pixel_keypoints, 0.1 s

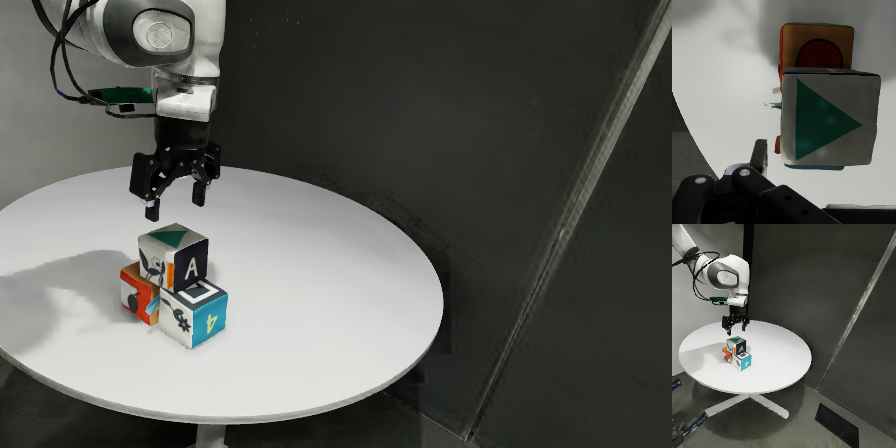R -248 -18 705, -22 88 42, 49 -27 83, 84. Camera 534, 20 -88 -42

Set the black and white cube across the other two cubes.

R348345487315471488369449488
